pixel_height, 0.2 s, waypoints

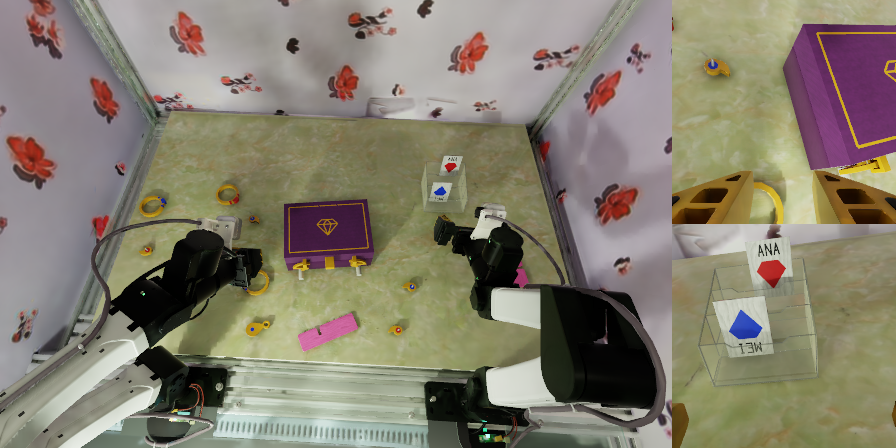R 317 712 386, 2 39 92, 100 8 -6, 101. L -175 662 280, 32 67 67, 94 -28 -18, 30. Camera 784, 1 88 47, 100 -1 0

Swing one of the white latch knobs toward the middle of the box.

L264276103482479515501
